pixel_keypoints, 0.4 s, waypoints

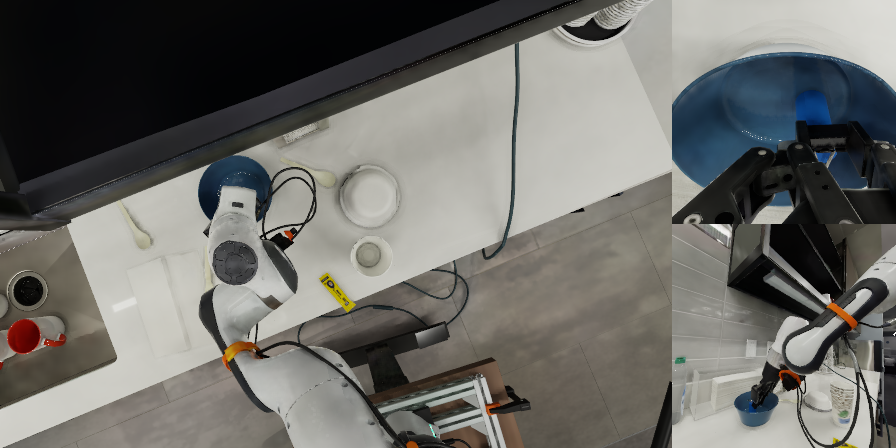R -241 -37 940, -26 -29 92, -79 61 -3, 32. Camera 1013, 0 -4 -100

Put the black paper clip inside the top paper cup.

R397499452400472459393480460
